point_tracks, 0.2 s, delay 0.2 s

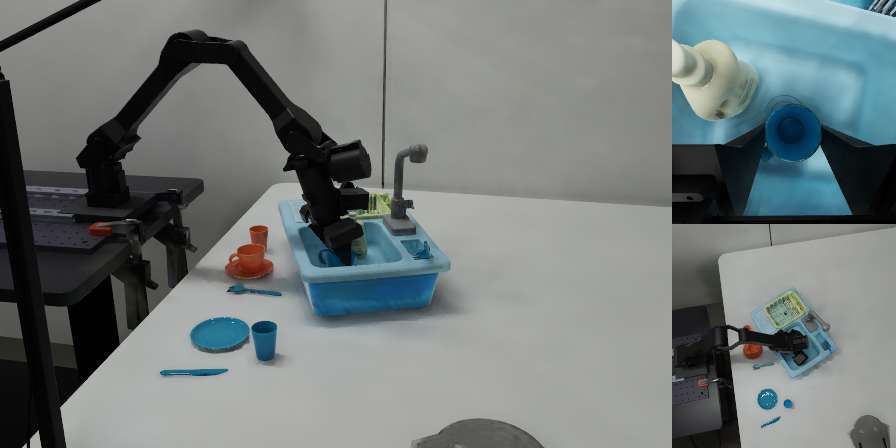R 8 59 1249, 29 87 39, 35 28 -89, 53. Camera 590, 0 -93 -37
0: (321.2, 198.8, 1.202)
1: (333.8, 248.9, 1.282)
2: (347.3, 261.5, 1.217)

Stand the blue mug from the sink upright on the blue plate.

0: (319.4, 191.4, 1.188)
1: (333.1, 242.9, 1.265)
2: (345.3, 254.4, 1.205)
